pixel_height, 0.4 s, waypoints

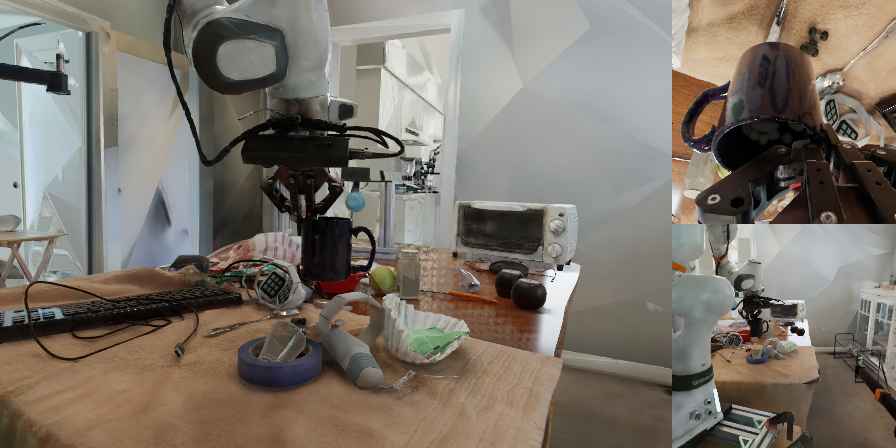R -49 71 678, 3 91 41, -100 0 9, 9. Camera 246, 0 9 100, 100 -3 0

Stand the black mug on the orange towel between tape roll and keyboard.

R235235167501475500491
